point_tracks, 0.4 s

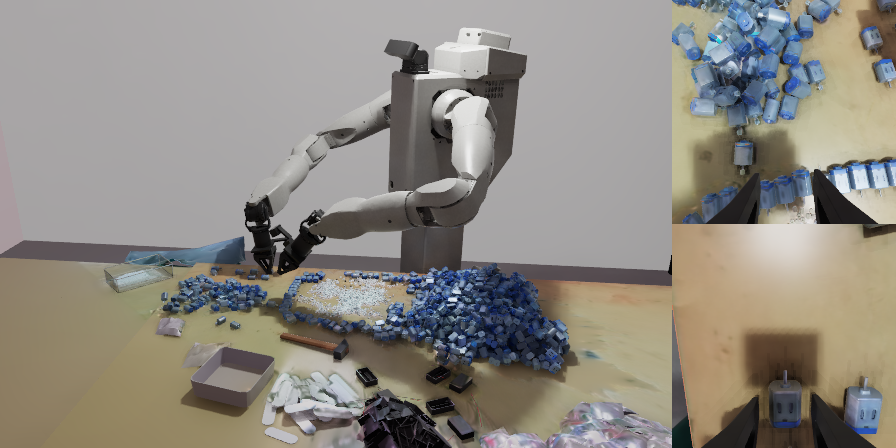R -233 156 2057, 17 93 31, -12 34 -93, 32. L -165 140 1840, -58 68 45, 32 -31 89, 32. Camera 871, 0 -94 -34
0: (261.6, 236.8, 2.020)
1: (270.5, 265.8, 2.082)
2: (267.0, 271.9, 2.033)
10: (304.1, 243.1, 1.786)
11: (286.1, 265.8, 1.863)
12: (279.3, 272.2, 1.816)

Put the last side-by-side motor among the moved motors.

0: (256.2, 222.9, 2.004)
1: (265.5, 252.5, 2.067)
2: (261.9, 258.5, 2.017)
10: (304.2, 243.0, 1.787)
11: (286.1, 265.7, 1.864)
12: (279.2, 272.2, 1.816)
